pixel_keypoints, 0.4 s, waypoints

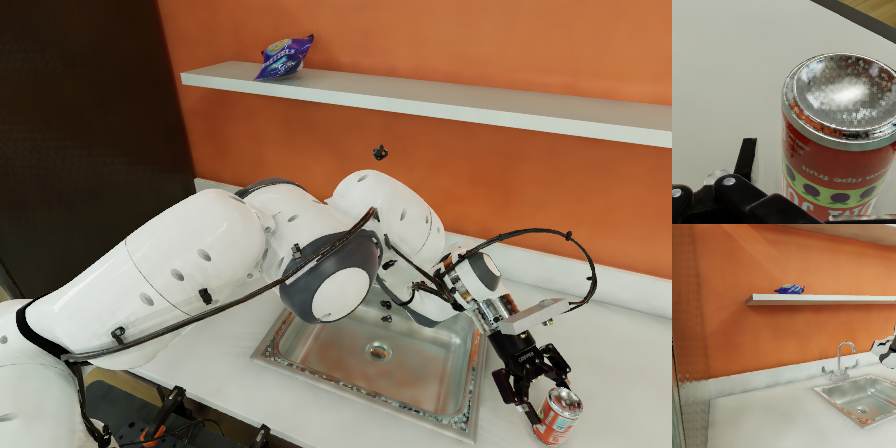R 393 339 692, 40 83 -40, -89 25 -38, 88. Camera 731, 0 -83 -56

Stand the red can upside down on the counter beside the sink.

R665615475724692471682726474
